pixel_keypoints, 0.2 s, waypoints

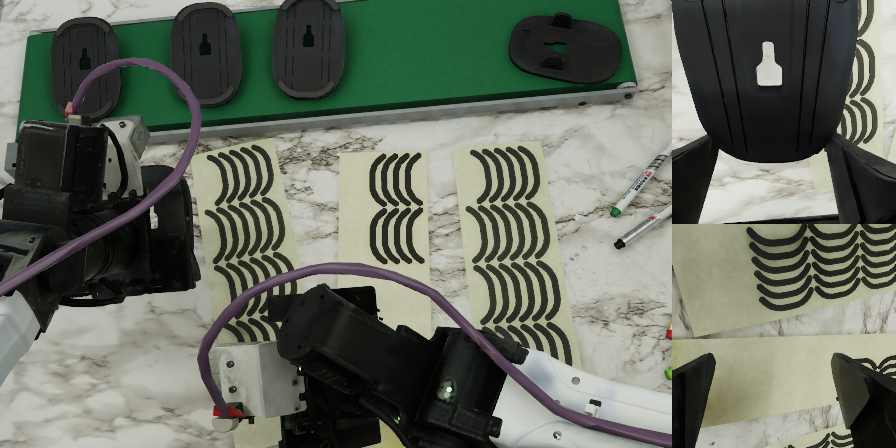R -12 130 762, -55 8 83, -8 -100 4, 87. L -184 45 800, 18 -6 98, 98 -8 -18, 80. Camera 852, -9 -38 -92

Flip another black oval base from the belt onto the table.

R551755501493803516462640489 L263625511341588521265618502
